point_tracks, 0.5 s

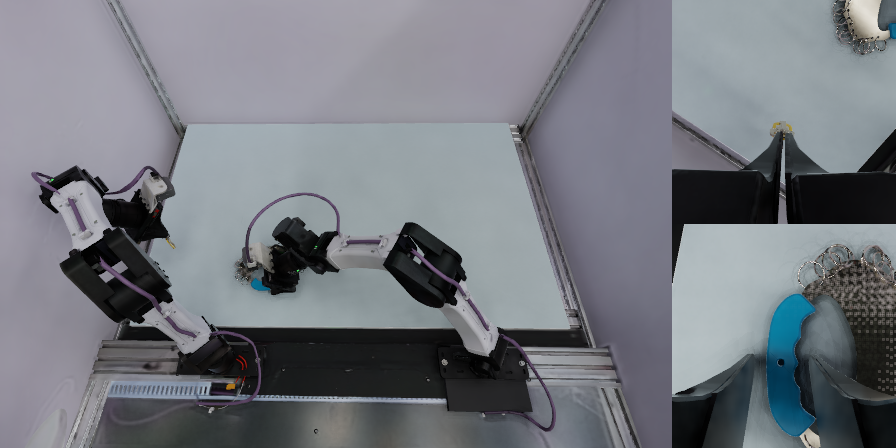R -166 153 980, -74 46 49, -18 -84 51, 45. L -413 16 900, 51 9 85, 60 67 -43, 1. Camera 939, -2 -51 -86
0: (304.8, 264.2, 0.921)
1: (273.6, 294.4, 0.963)
2: (271.3, 271.4, 0.996)
10: (112.5, 226.6, 0.797)
11: (165.5, 233.7, 0.895)
12: (161.9, 227.6, 0.904)

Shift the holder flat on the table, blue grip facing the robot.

0: (304.4, 265.2, 0.923)
1: (273.0, 295.1, 0.965)
2: (270.6, 271.7, 0.998)
10: (112.5, 226.6, 0.797)
11: (165.3, 233.5, 0.895)
12: (162.0, 227.8, 0.904)
